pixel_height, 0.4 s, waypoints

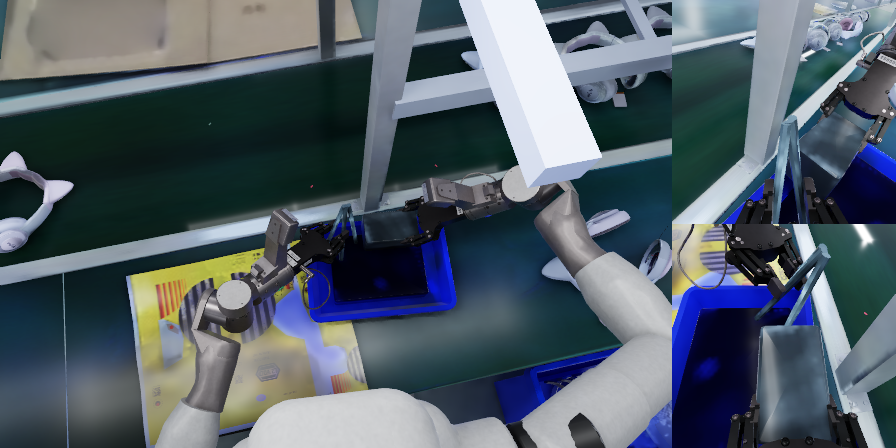R 141 974 338, -76 64 -7, -9 0 100, 56. L 4 956 322, 72 31 62, 69 -23 -68, 27. Camera 1072, 0 94 33, 100 0 0

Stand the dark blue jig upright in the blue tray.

R404227097500500499515 L338231113499500500524
